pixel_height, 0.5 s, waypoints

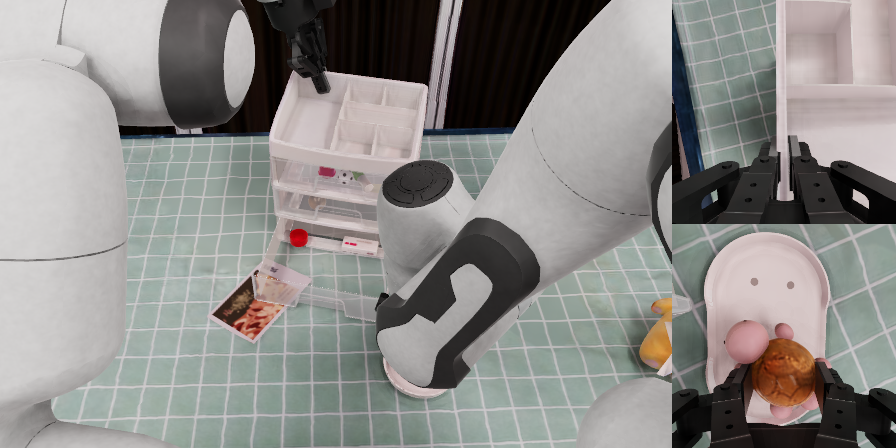R 135 733 477, 16 98 8, 92 -12 -37, 42. L -18 568 857, 33 94 -8, -22 -1 -98, 5. Camera 795, 1 72 69, 100 -1 0

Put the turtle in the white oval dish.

R426355032500500501514 L322080226500500500495
